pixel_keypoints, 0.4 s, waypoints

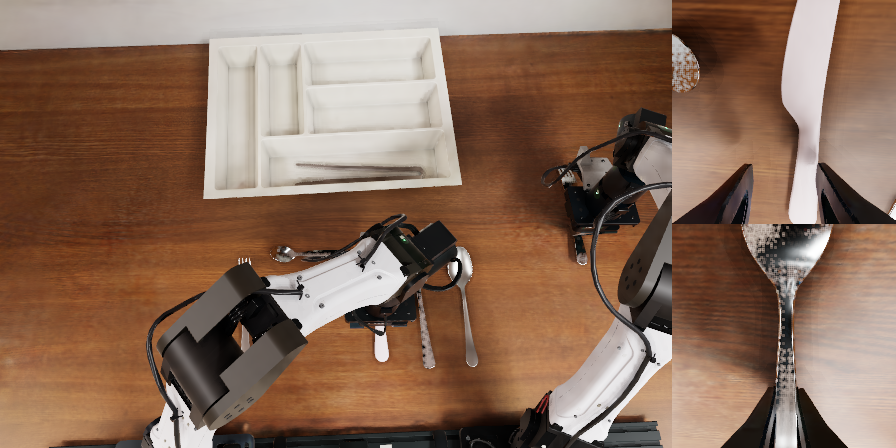R 409 8 938, -4 43 90, 100 0 4, 12. L 57 144 878, -6 41 91, 100 -1 7, 37. Camera 898, 0 -37 -93

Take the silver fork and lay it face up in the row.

R786431392728479406740480409 L521573424555602424520608442
